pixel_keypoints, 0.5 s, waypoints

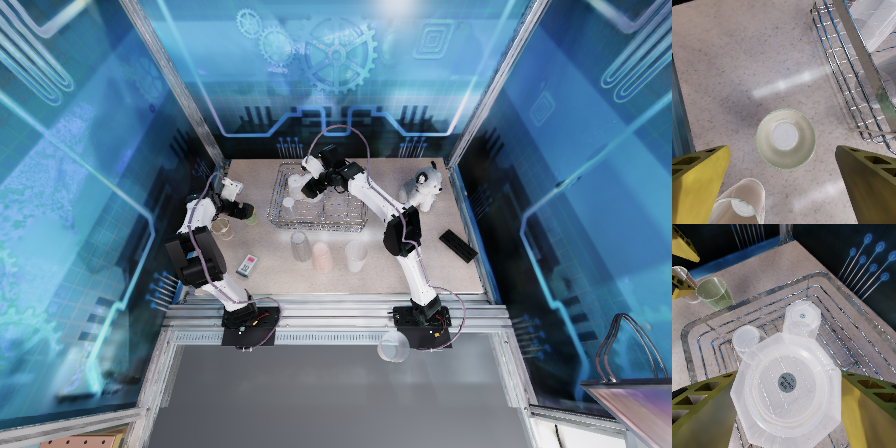R -97 -156 971, -62 2 78, 51 -74 43, 71. L -386 -68 1005, 21 -5 98, 94 29 -19, 92. Camera 953, 0 -51 -86

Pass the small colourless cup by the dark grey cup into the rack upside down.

R495442532471453536478440518 L387476512420483510394470512
